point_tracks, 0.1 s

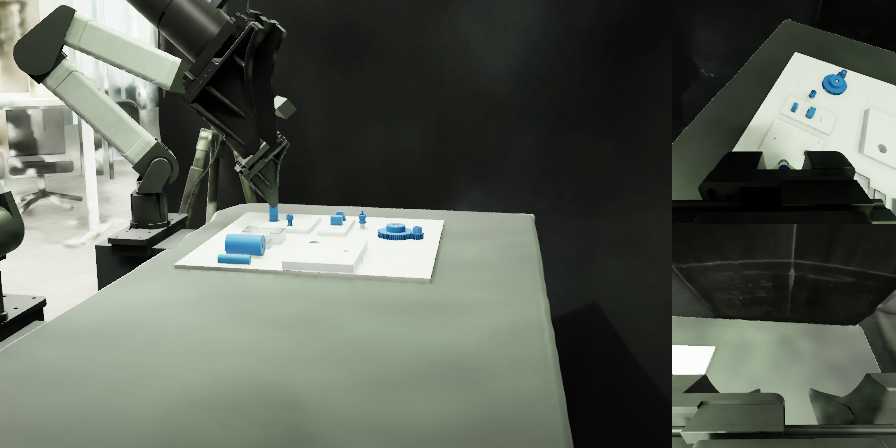R -80 -87 810, 74 67 3, -14 21 -97, 73. L -119 -42 1435, 65 69 33, 26 21 -94, 13. Camera 333, 0 -97 -22
0: (169.4, 59.3, 0.806)
1: (268.0, 134.2, 0.855)
2: (245.9, 143.7, 0.765)
10: (224.5, 153.0, 1.396)
11: (272.1, 202.2, 1.420)
12: (268.8, 199.0, 1.451)

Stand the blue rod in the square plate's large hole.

0: (169.4, 59.3, 0.806)
1: (268.0, 134.3, 0.855)
2: (245.9, 143.8, 0.765)
10: (221.6, 158.8, 1.396)
11: (267.2, 208.5, 1.426)
12: (265.2, 206.5, 1.445)
